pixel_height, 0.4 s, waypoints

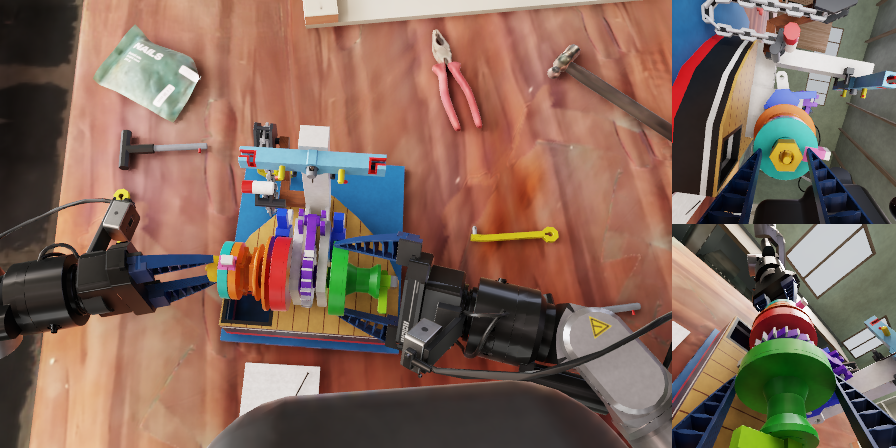R 9 640 181, -95 16 28, 6 -76 65, 90. L -159 642 192, 98 3 20, -1 -98 17, 44. Camera 775, 0 93 37, 100 0 0

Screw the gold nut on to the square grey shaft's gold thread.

R344279135499499500484 L206270136417501509499
